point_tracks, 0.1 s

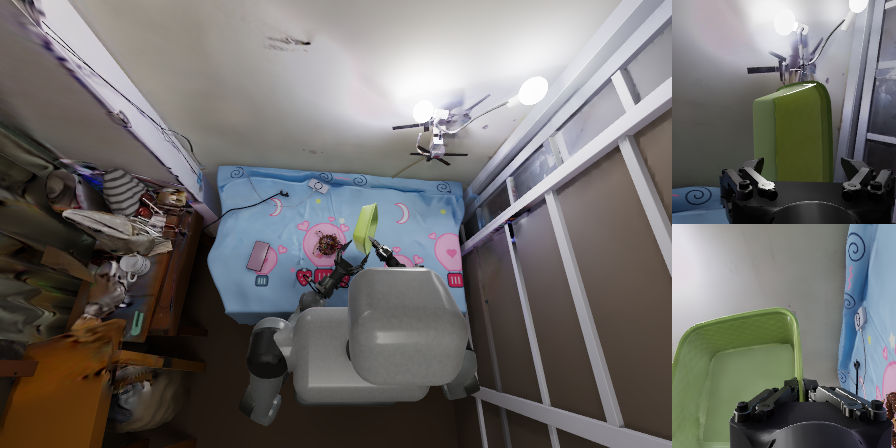R 144 60 1317, -66 -74 15, -14 32 94, 7. L 96 91 1217, 63 -76 19, 76 53 -37, 88. Camera 1412, 0 -37 -93
0: (389.0, 259.2, 1.299)
1: (370.6, 237.2, 1.304)
2: (369.0, 238.9, 1.330)
10: (341.3, 270.7, 1.195)
11: (371.2, 254.7, 1.197)
12: (349.7, 239.4, 1.238)

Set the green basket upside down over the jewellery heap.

0: (389.0, 259.2, 1.299)
1: (370.4, 237.4, 1.308)
2: (369.3, 238.7, 1.327)
10: (341.3, 270.7, 1.195)
11: (370.9, 254.6, 1.199)
12: (350.0, 239.6, 1.238)
